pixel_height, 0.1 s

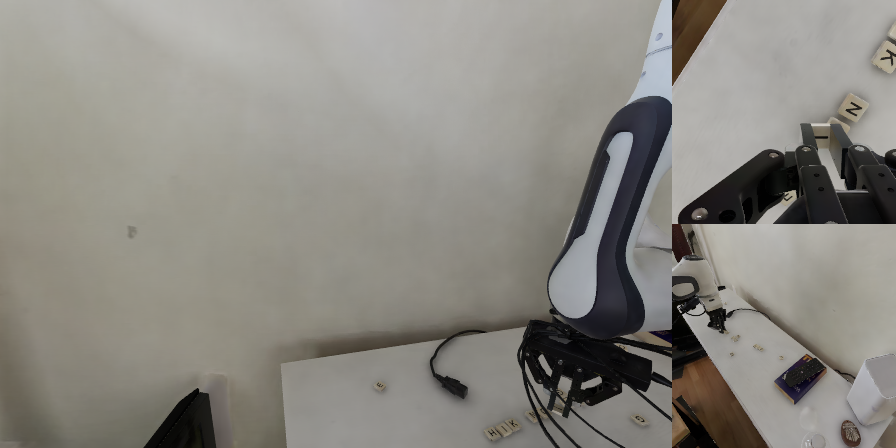R 377 455 439, 0 100 1, -77 -1 64, 17. Camera 494, 0 29 96, 100 0 0

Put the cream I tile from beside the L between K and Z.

R541400048498520499483
